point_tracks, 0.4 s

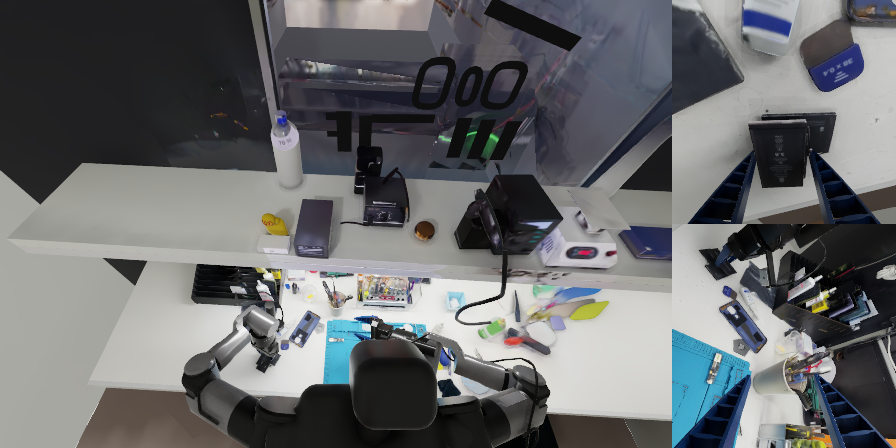R 81 391 1073, -80 -6 59, -4 -99 -15, 60. L -294 555 1190, -8 74 67, 90 35 -28, 47. Camera 1303, 1 -64 -77
0: (386.0, 336.2, 1.002)
1: (357.7, 336.5, 1.079)
2: (357.1, 317.0, 1.067)
10: (263.5, 342.5, 1.110)
11: (272.8, 359.4, 1.181)
12: (259.7, 351.8, 1.200)

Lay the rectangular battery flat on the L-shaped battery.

0: (386.0, 336.2, 1.002)
1: (357.7, 336.5, 1.079)
2: (357.1, 316.9, 1.067)
10: (263.9, 343.3, 1.115)
11: (271.4, 359.2, 1.188)
12: (261.6, 353.5, 1.202)
